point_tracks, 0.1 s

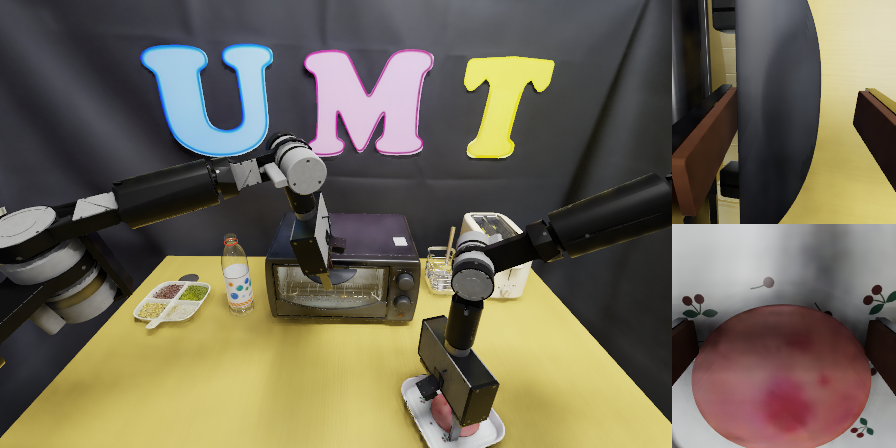R 191 340 576, 0 89 45, -25 -44 86, 71. L -16 107 675, 22 76 61, -4 63 -77, 46. Base. Camera 582, 0 -89 -45
0: (452.5, 366.8, 0.522)
1: (456.3, 438.3, 0.537)
2: (429.1, 390.6, 0.615)
10: (313.4, 232.4, 0.602)
11: (327.4, 287.1, 0.650)
12: (329.2, 263.3, 0.701)
base: (0.000, 0.000, 0.000)

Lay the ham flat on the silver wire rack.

0: (453.0, 365.3, 0.520)
1: (456.0, 435.3, 0.538)
2: (430.3, 390.7, 0.611)
10: (313.8, 235.5, 0.597)
11: (327.5, 289.7, 0.647)
12: (329.3, 265.7, 0.697)
